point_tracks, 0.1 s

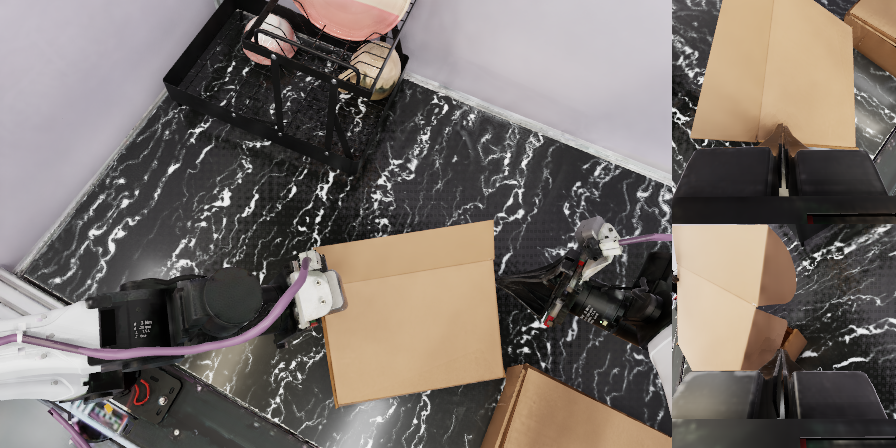R 261 86 656, -79 -41 46, 62 -50 61, 0. L -7 112 592, 86 -4 52, 25 91 -34, 0. Camera 750, -1 -35 -94
0: (590.4, 321.3, 0.601)
1: (504.7, 284.4, 0.650)
2: (509.7, 276.7, 0.662)
10: (246.7, 318.8, 0.530)
11: (332.4, 312.4, 0.589)
12: (328.9, 298.3, 0.596)

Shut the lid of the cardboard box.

0: (605.9, 320.4, 0.571)
1: (515.2, 280.9, 0.617)
2: (520.3, 272.4, 0.629)
10: (253.7, 310.3, 0.572)
11: (335.2, 309.4, 0.624)
12: (332.8, 295.9, 0.631)
